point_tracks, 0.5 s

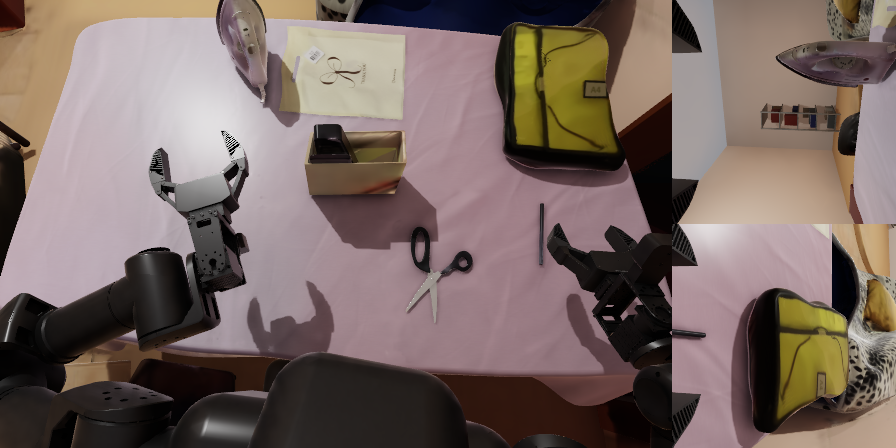R 456 1 754, 2 -67 74, 100 5 2, 94. L -233 -145 647, -31 -90 31, -95 30 -8, 94. Camera 852, 0 -29 -96
0: (608.9, 272.9, 0.666)
1: (548.2, 222.7, 0.754)
2: (608.3, 225.8, 0.755)
10: (207.4, 199.9, 0.610)
11: (157.0, 144.5, 0.642)
12: (226.5, 124.7, 0.652)

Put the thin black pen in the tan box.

0: (586.3, 286.5, 0.694)
1: (531.3, 243.4, 0.798)
2: (589.2, 251.7, 0.794)
10: (207.2, 199.9, 0.610)
11: (156.8, 144.4, 0.642)
12: (226.3, 124.8, 0.652)
